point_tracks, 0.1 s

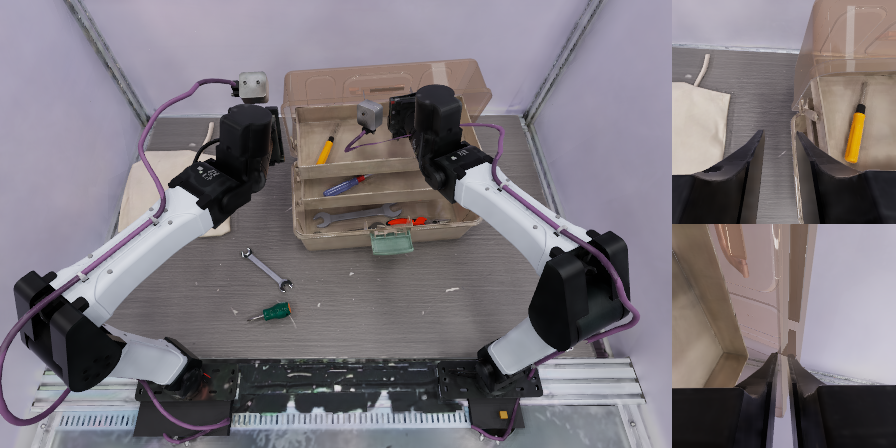R 176 -258 766, -10 -73 68, -3 -68 -73, 10. L -137 -169 746, -2 -66 75, 100 -4 -1, 30. Camera 864, -1 -49 -87
0: (442.5, 127.4, 0.685)
1: (423.8, 100.6, 0.777)
2: (425.9, 86.5, 0.755)
10: (257.0, 171.2, 0.656)
11: (278.1, 135.8, 0.746)
12: (252.1, 136.9, 0.746)

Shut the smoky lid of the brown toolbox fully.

0: (445.9, 145.8, 0.675)
1: (428.0, 120.3, 0.772)
2: (429.2, 110.6, 0.758)
10: (257.1, 171.2, 0.656)
11: (278.0, 135.9, 0.746)
12: (252.2, 137.0, 0.746)
